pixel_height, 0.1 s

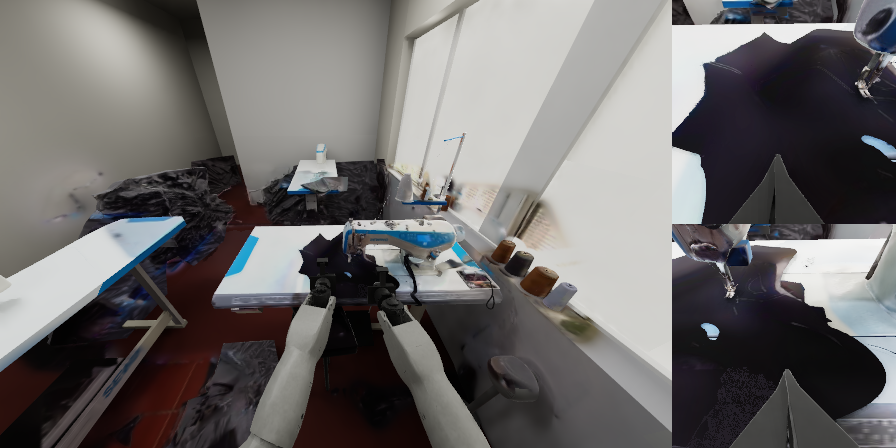R 163 638 512, -3 47 88, 100 1 3, 0. L -55 645 567, -2 47 88, 100 0 3, 0. Base. Camera 666, 0 55 84, 100 0 0

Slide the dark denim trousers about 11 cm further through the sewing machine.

R376286022500500499500 L324276019500500500500 B500500500
